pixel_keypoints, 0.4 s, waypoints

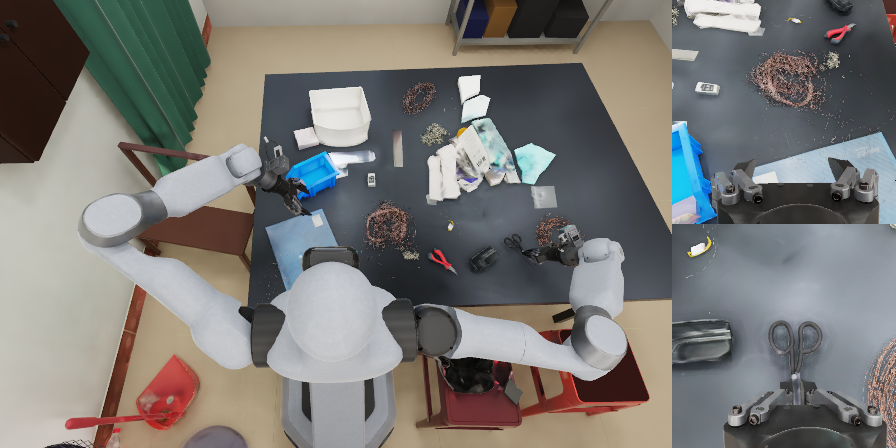R 688 105 1284, -20 5 98, 88 -43 20, 9. L -88 -67 1169, 55 33 77, 11 88 -46, 82. Camera 1231, -1 -46 -89

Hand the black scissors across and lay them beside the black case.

R712547513683547513687544511 L450448500475492498473449502
